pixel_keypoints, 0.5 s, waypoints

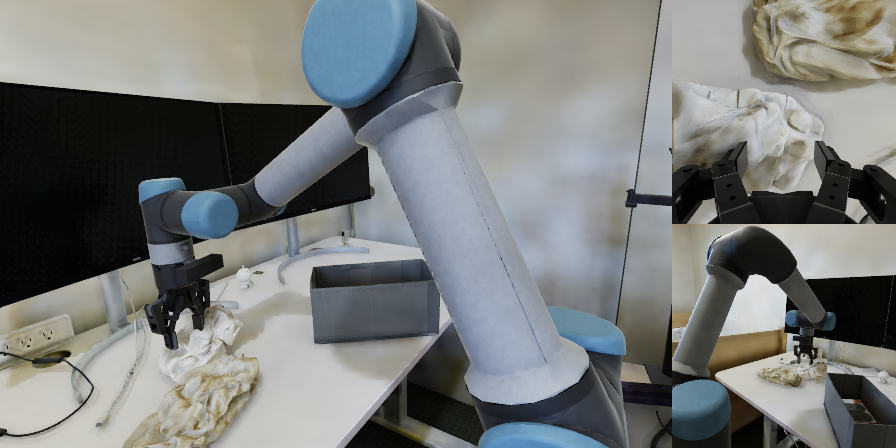R -296 216 717, 6 97 23, -40 23 -89, 58. Camera 441, -5 -97 -23

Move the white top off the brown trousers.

R340558492367628506328664477
